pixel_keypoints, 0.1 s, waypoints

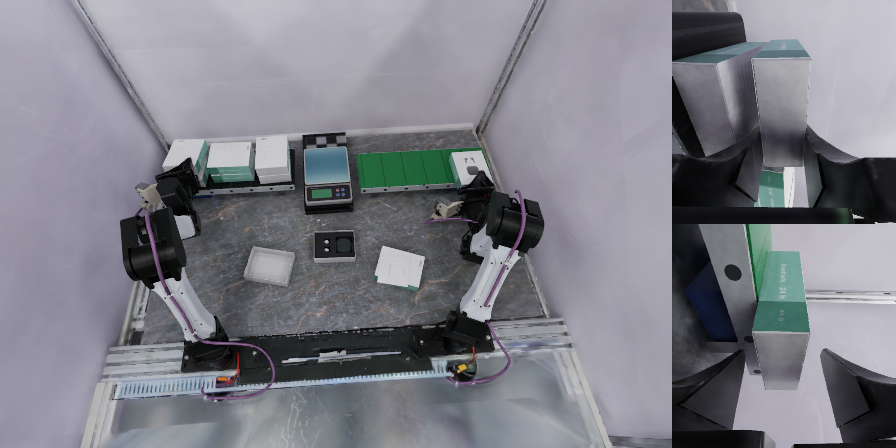R 429 -127 1079, -11 -84 53, -4 -53 -85, 78. L -446 -174 1060, -36 -72 60, -2 -64 -77, 36. Camera 968, -2 -50 -87

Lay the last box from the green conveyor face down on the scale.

R650487500631454504643422497 L359454501353411513355418487
